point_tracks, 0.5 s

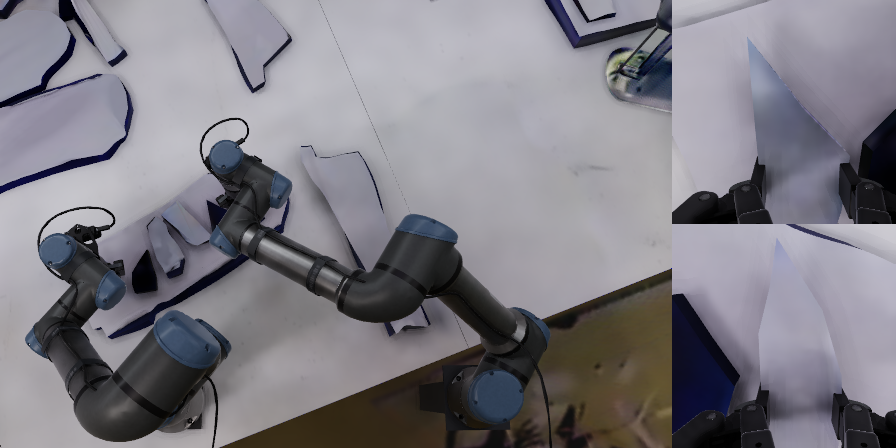R -244 -67 1671, 0 27 96, 83 -54 15, 39. L -592 140 1610, 0 27 96, 97 -24 7, 48. Camera 1657, 0 -27 -96
0: (238.7, 184.3, 1.556)
1: (236.0, 205.0, 1.667)
2: (254.7, 193.2, 1.676)
10: (90.5, 268.6, 1.494)
11: (120.9, 274.8, 1.612)
12: (95.1, 281.2, 1.608)

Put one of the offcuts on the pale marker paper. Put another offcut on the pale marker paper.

0: (239.4, 185.9, 1.567)
1: (242.9, 202.4, 1.681)
2: (249.1, 198.5, 1.684)
10: (92.6, 269.7, 1.506)
11: (115.0, 277.8, 1.622)
12: (104.9, 280.3, 1.620)
